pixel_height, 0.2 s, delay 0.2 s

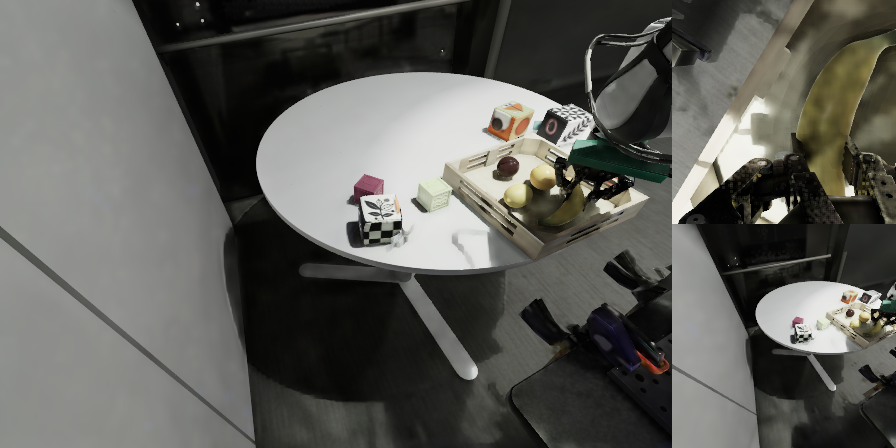R 477 498 527, 0 100 0, -82 0 57, 31. Camera 527, -5 71 71, 100 7 0

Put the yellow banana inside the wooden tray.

R575201030500500500528
